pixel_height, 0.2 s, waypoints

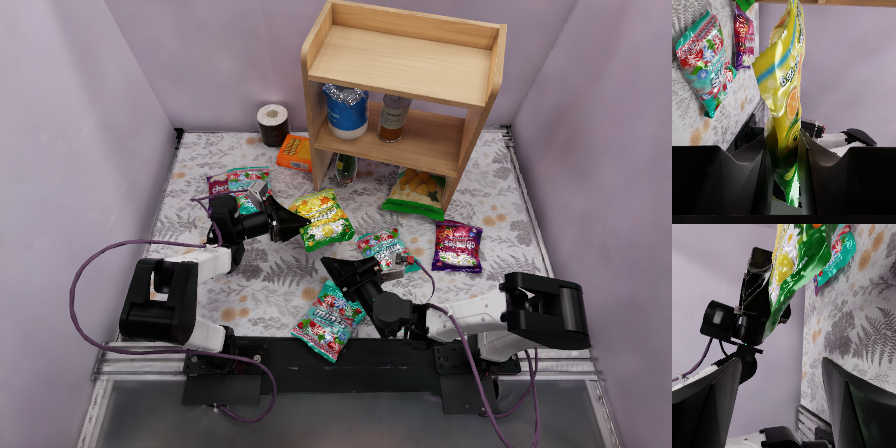R -19 771 348, -49 4 87, 20 98 6, 65. L -87 773 465, 91 12 40, 10 -99 5, 15. Camera 951, -1 86 51, 100 2 0

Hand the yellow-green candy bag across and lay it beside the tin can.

R342266191493523525501 L310223193499506498485
